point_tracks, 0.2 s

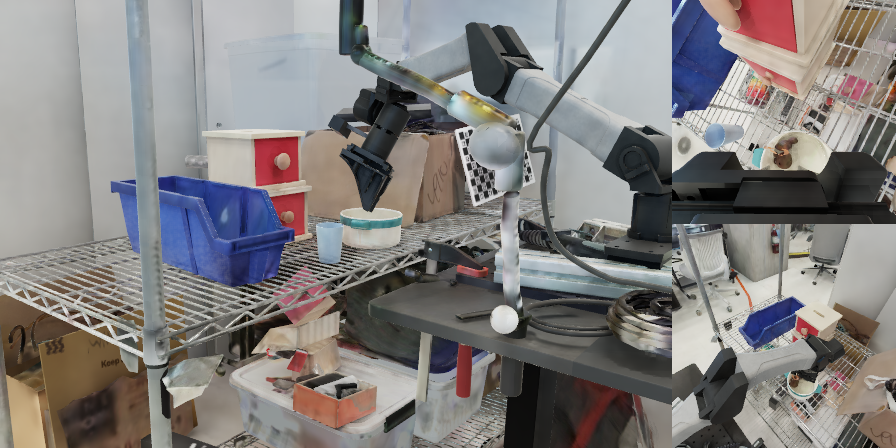R 67 -37 1218, -48 87 8, 20 2 98, 42. Camera 283, 0 -98 -20
0: (399.7, 152.0, 1.208)
1: (367.6, 204.7, 1.187)
2: (372.3, 206.3, 1.248)

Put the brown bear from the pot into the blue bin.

0: (398.8, 163.3, 1.212)
1: (367.8, 216.2, 1.189)
2: (372.7, 217.9, 1.250)
